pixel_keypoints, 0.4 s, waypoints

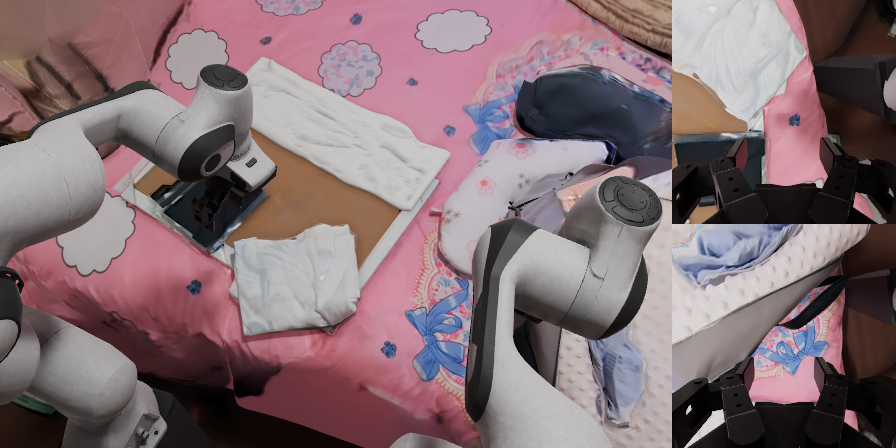R 320 111 964, 0 42 91, -55 76 -35, 54. L -210 -20 1150, -15 59 79, -57 60 -55, 65. Camera 1235, 0 -51 -86

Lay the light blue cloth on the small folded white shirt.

R770606449760606454720652468 L486452556445516544482501546
